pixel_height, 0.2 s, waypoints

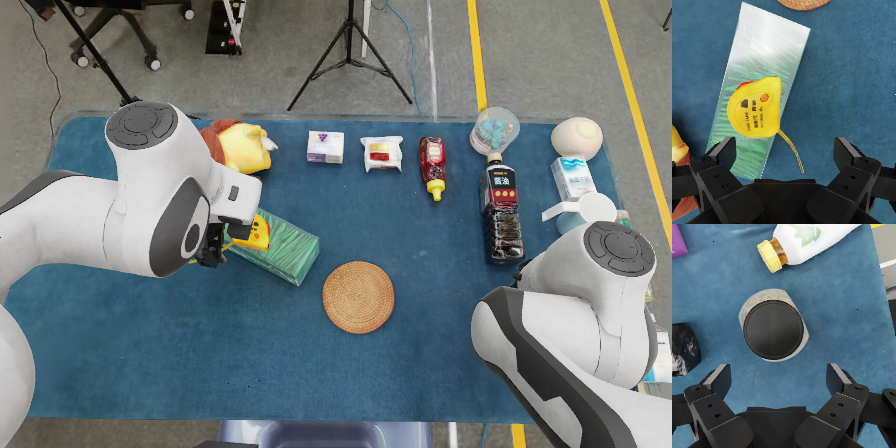R 323 720 107, 7 100 -6, -33 -3 -94, 85. L -188 657 234, 1 100 0, -17 0 -98, 85. Camera 857, 1 93 36, 100 -1 0

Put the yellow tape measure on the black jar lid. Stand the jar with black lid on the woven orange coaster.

R522315140503496503500 L236225183499503500500
